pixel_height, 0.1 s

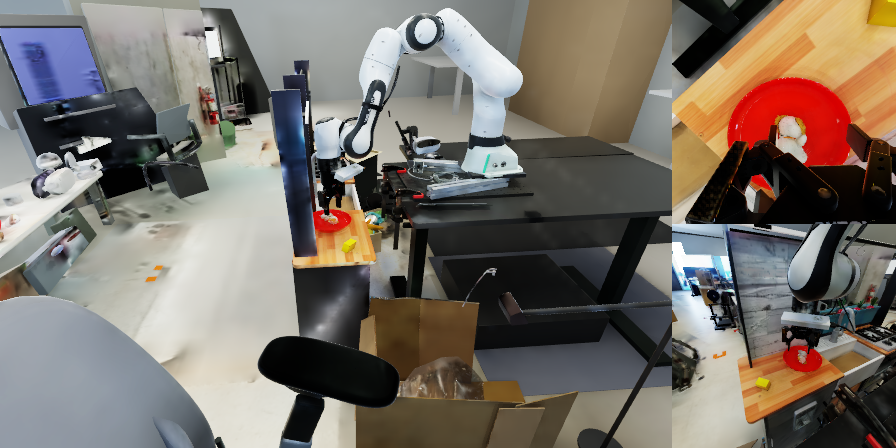R -27 624 1257, 5 100 -5, -56 -2 -83, 76. Camera 701, -1 48 88, 100 3 0

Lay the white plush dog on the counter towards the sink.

R331208077504494504499
